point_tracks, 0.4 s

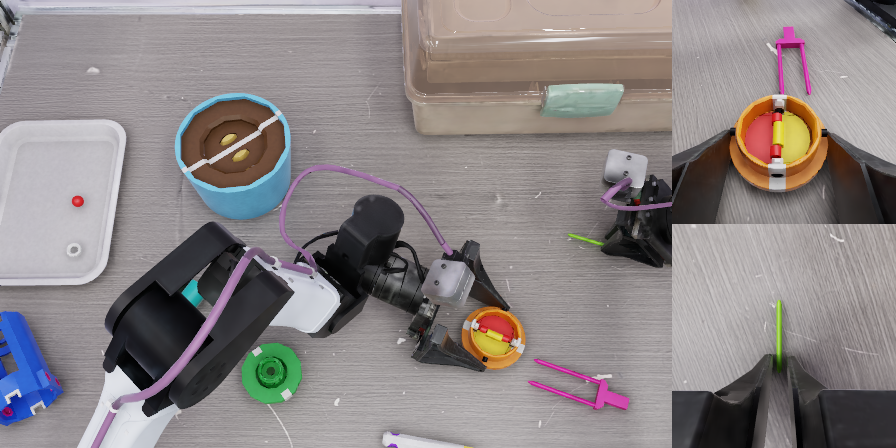R 348 21 901, -64 8 76, 34 -86 38, 14. L 182 131 851, 91 41 -11, -42 83 -37, 76. Camera 856, -4 -42 -90
0: (709.9, 234.3, 0.809)
1: (608.4, 252.5, 0.894)
2: (613.7, 229.1, 0.907)
10: (396.6, 291.5, 0.865)
11: (474.6, 369.5, 0.834)
12: (501.8, 298.5, 0.869)

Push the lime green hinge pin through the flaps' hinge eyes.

0: (709.2, 236.0, 0.810)
1: (609.0, 249.1, 0.898)
2: (612.2, 235.4, 0.906)
10: (396.7, 291.4, 0.865)
11: (476.5, 364.8, 0.836)
12: (500.2, 302.8, 0.866)
